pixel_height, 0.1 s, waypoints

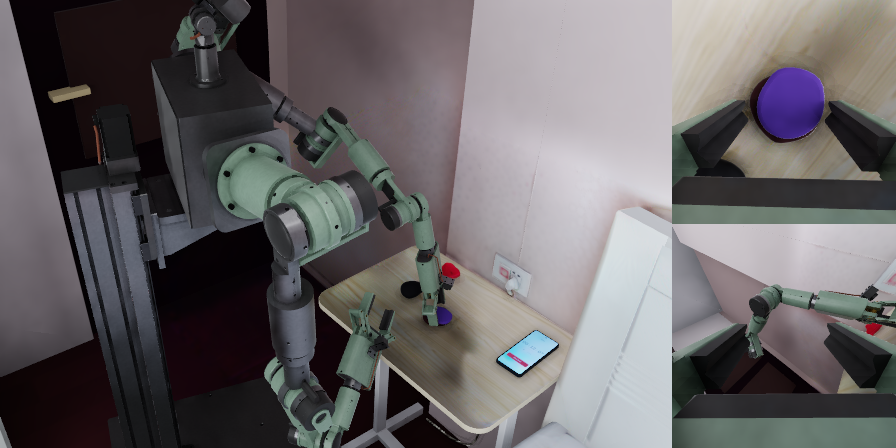R 102 1106 1298, 33 -49 81, 56 79 25, 74. L 263 1272 1448, 20 98 -7, -31 0 -95, 75. Base. Camera 1290, 0 56 83, 100 0 0

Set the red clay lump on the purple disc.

R381302184500500500502 L436307038500500501501 B500500500
